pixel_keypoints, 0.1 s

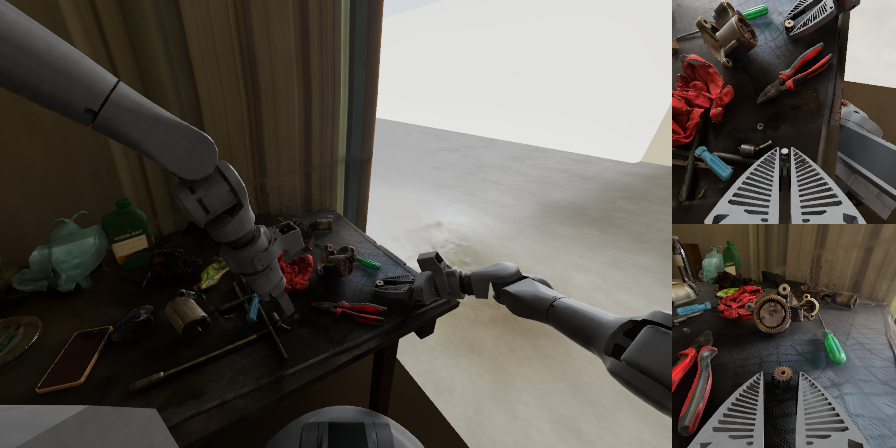R 143 195 848, -77 17 61, 51 -40 76, 42. L -112 192 619, 19 71 68, 64 43 -64, 11. Base. Camera 584, 0 -89 -47

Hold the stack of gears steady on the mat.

R582592500542601504548587496 L436579509461624518455615510 B500500500
